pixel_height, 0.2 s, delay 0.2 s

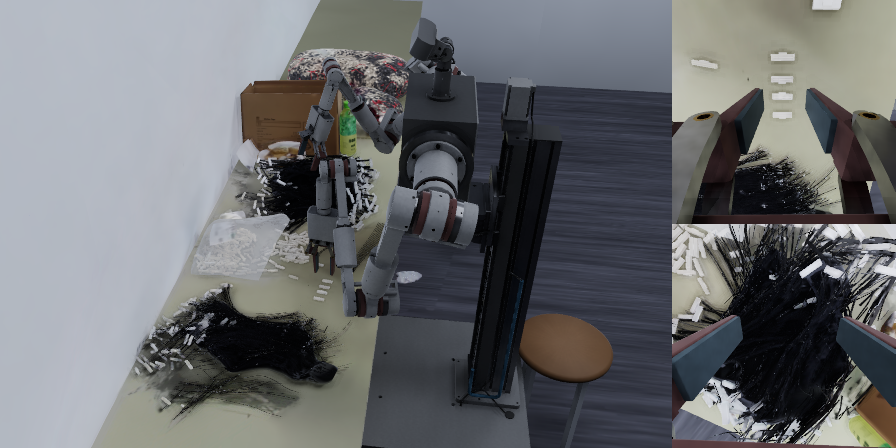R -95 1119 1991, -29 96 4, -50 -19 85, 78. L -33 1211 1550, 0 100 -1, 96 0 -26, 39. Camera 1288, 0 56 83, 100 0 0

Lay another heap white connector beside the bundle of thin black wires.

R307162168 L323266094501500500501
